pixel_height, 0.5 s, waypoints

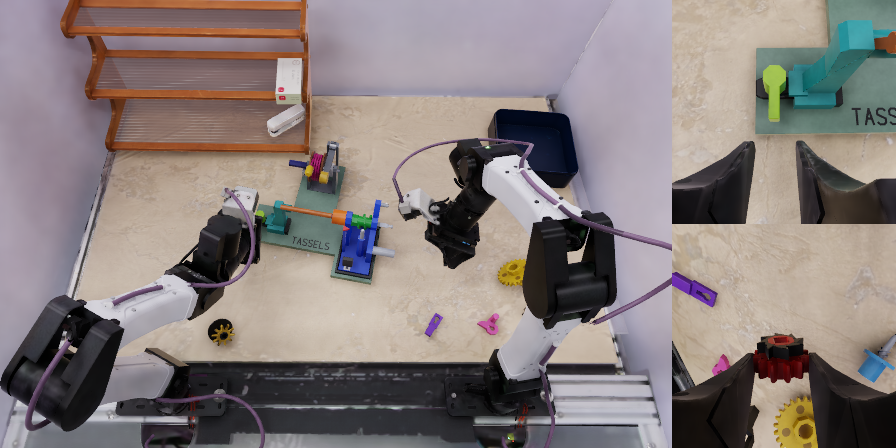R 239 880 416, -33 92 -20, 15 26 95, 38. L -168 894 467, 18 51 84, 98 -1 -21, 31. Camera 966, 1 88 48, 100 -1 0

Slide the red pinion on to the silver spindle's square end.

R426225120593503506462 L250234073500500500501
